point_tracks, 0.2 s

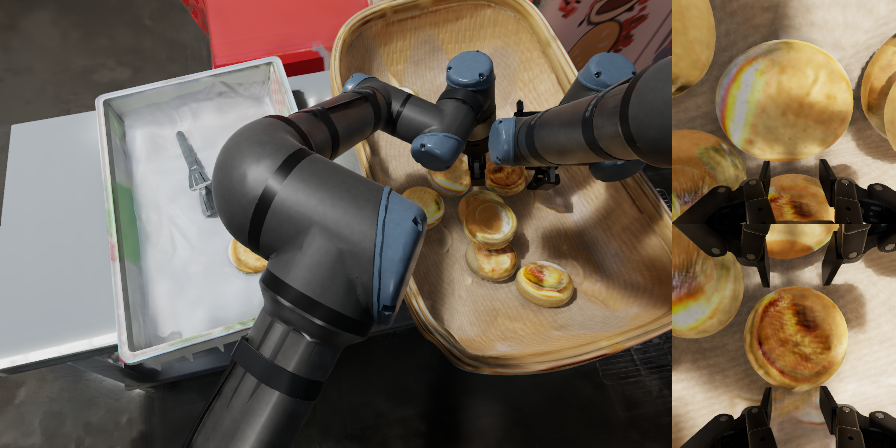R 420 -102 1015, -1 43 90, 10 -90 43, 48. L 308 -112 1025, 30 44 85, 10 -90 43, 49. Camera 894, -1 -45 -89
0: (556.2, 143.7, 0.906)
1: (533.1, 190.0, 1.000)
2: (530.7, 163.0, 1.029)
10: (475.5, 139.9, 0.923)
11: (477.7, 159.2, 1.039)
12: (478.7, 186.2, 1.010)

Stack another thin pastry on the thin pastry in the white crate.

0: (555.8, 144.9, 0.910)
1: (532.7, 190.8, 1.004)
2: (530.5, 163.8, 1.033)
10: (475.5, 141.6, 0.927)
11: (477.7, 160.7, 1.043)
12: (478.7, 187.6, 1.014)
